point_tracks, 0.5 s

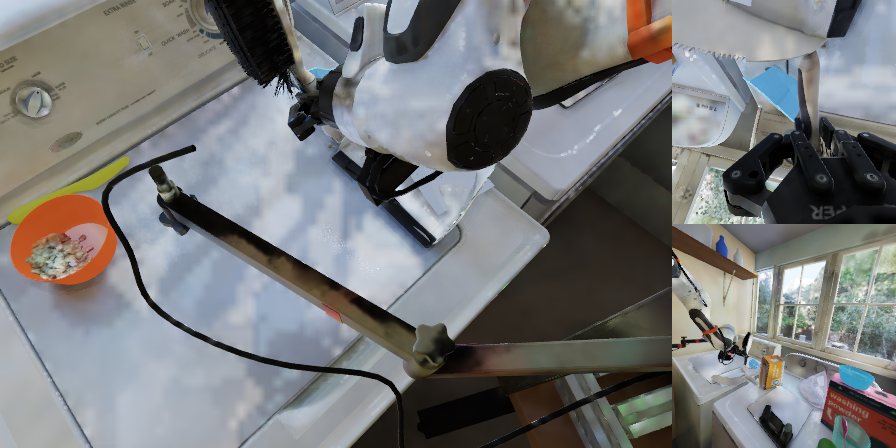R -33 -178 586, -41 -32 86, -74 67 -10, 23. Camera 533, 0 -46 -89
0: (349.6, 99.5, 0.483)
1: (323.2, 83.3, 0.588)
2: (299.7, 103.7, 0.584)

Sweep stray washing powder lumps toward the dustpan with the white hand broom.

0: (337.8, 108.4, 0.477)
1: (307.3, 96.1, 0.581)
2: (296.2, 105.6, 0.579)
